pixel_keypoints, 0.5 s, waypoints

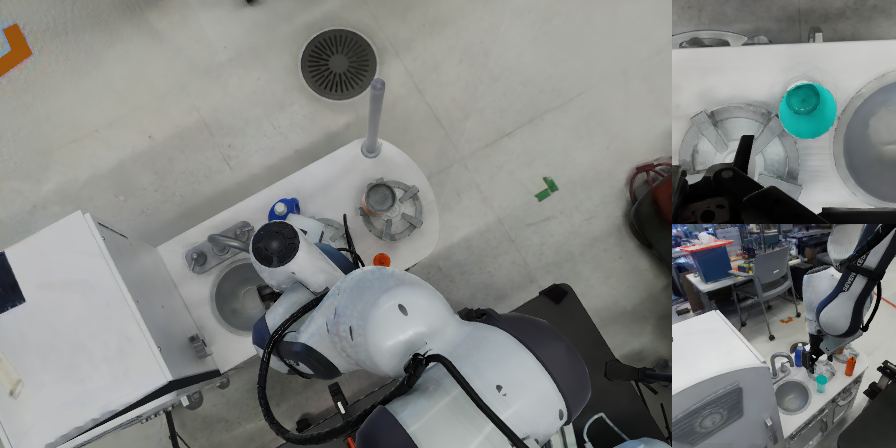R -63 120 1202, 5 27 96, -90 44 -7, 88. Camera 1351, 0 -18 -98

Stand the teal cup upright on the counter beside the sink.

R462577499494576500441617498
